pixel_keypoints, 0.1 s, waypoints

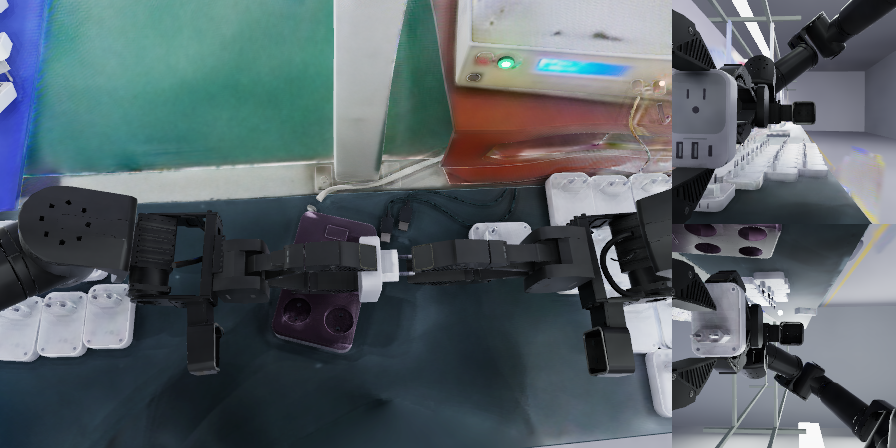R 90 45 597, -100 3 0, -1 -33 -94, 45. L 43 50 614, 100 -3 1, 0 33 94, 82. Camera 757, 0 -32 -95

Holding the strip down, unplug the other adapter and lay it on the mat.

R689551476574568486581542477 L438566482543572454549552516
